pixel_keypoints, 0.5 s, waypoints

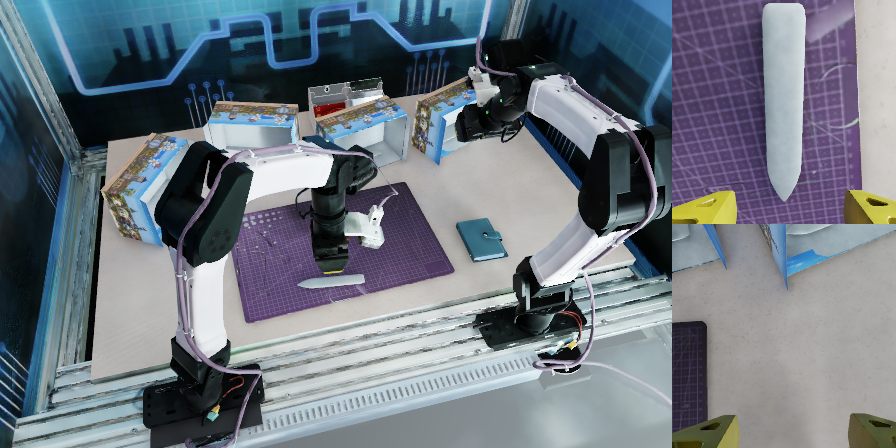R 286 -186 1072, -13 16 98, 97 -17 15, 43. L -13 65 1000, 0 68 73, 12 72 -68, 43. Camera 856, -1 -68 -73

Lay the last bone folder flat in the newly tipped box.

R664333500623368500653362500 L485521545488597545486564539
